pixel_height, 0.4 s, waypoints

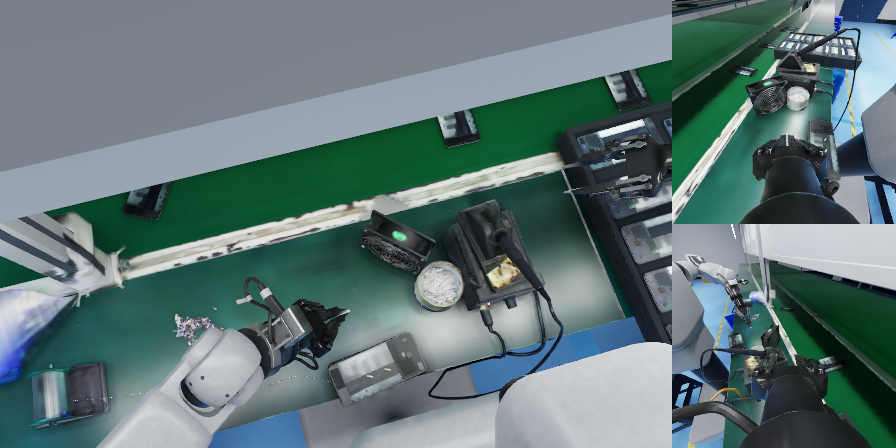R 362 800 329, -81 59 4, 5 0 100, 40. L 15 957 147, 54 76 35, 54 0 -84, 4. Camera 1042, 0 95 30, 100 0 0

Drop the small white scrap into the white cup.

R571178243500500500501 L409294085504512493497
